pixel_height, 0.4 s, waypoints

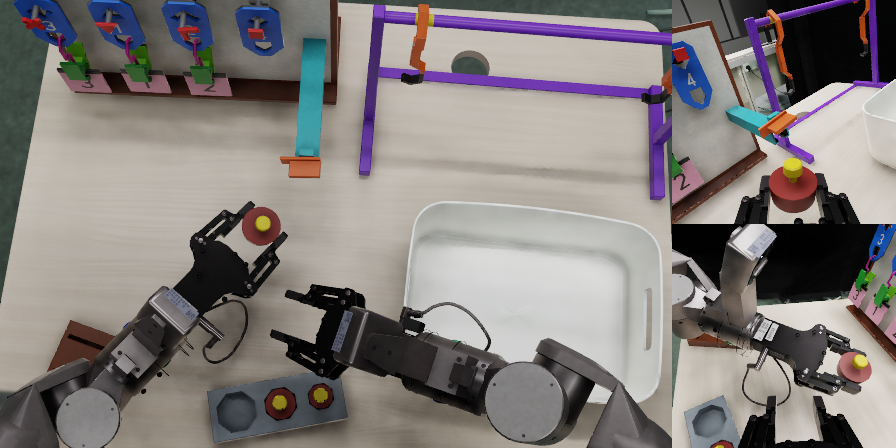R -45 837 149, -84 40 35, 34 -10 93, 34. L -82 865 252, 66 6 75, 72 22 -65, 41. Camera 975, 0 96 28, 100 0 0

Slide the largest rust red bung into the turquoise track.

R302362094493487493499 L289226090493495494489
